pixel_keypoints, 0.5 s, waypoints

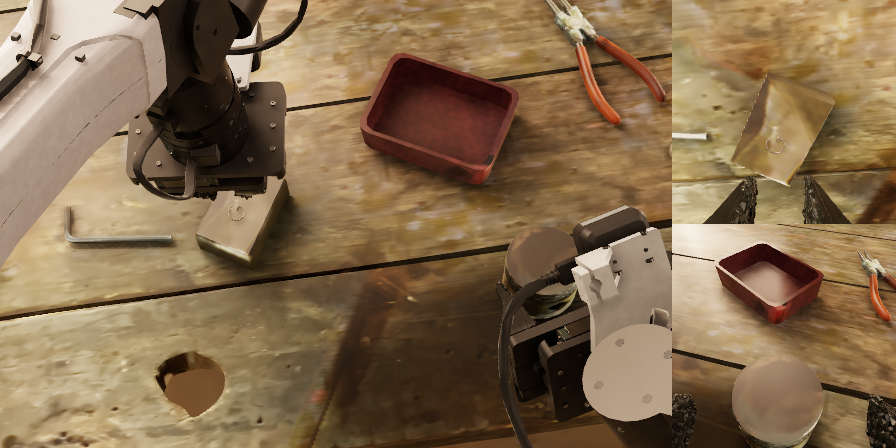R 158 36 742, -27 -57 78, 93 -35 7, 86. L -77 -30 780, 8 35 93, 100 -4 -7, 25. Camera 761, -8 -43 -90

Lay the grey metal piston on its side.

R790738545640611541780529541 L365355532424459528370461527
